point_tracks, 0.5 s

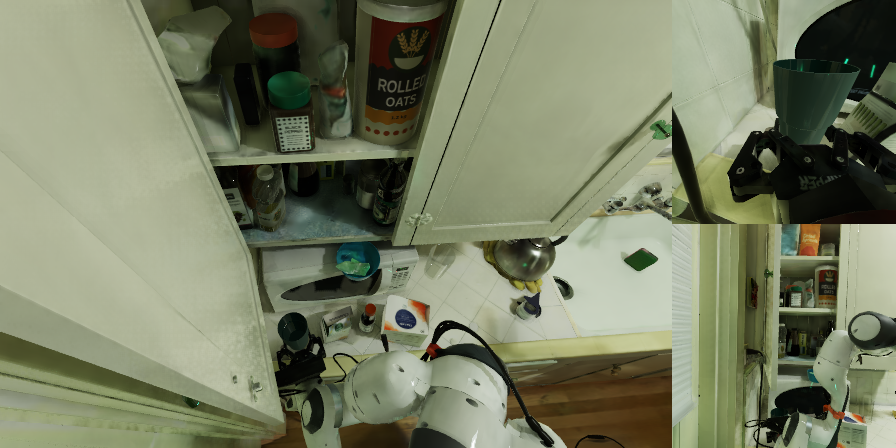R -126 349 1023, -31 -60 74, 94 -29 17, 75. Camera 1088, 1 -57 -82
0: (305.2, 369.8, 0.935)
1: (281.5, 339.6, 1.015)
2: (310.4, 329.3, 1.031)

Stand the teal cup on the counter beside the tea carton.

0: (302.1, 369.6, 0.939)
1: (275.1, 340.9, 1.014)
2: (307.9, 328.3, 1.036)
